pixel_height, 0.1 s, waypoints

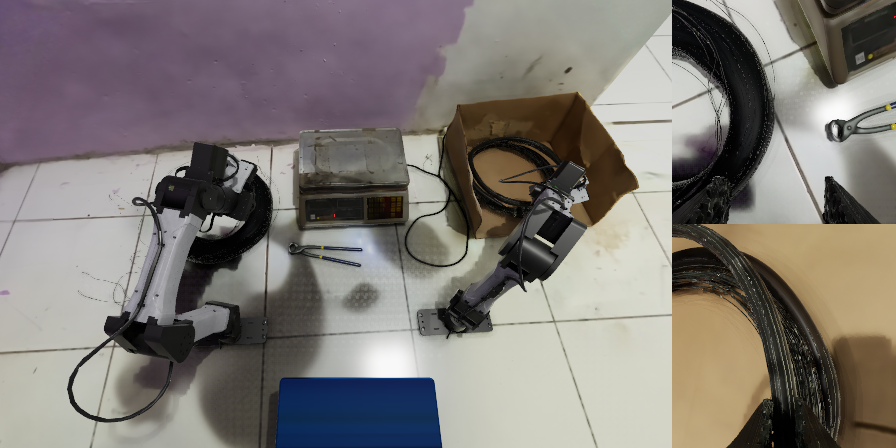R 632 890 546, 50 75 44, 27 34 -90, 13. L -221 724 436, 18 87 45, 93 0 -38, 45. Camera 992, 0 89 46, 100 0 0

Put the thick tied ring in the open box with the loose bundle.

R543208076490503501487 L244203269500500500501
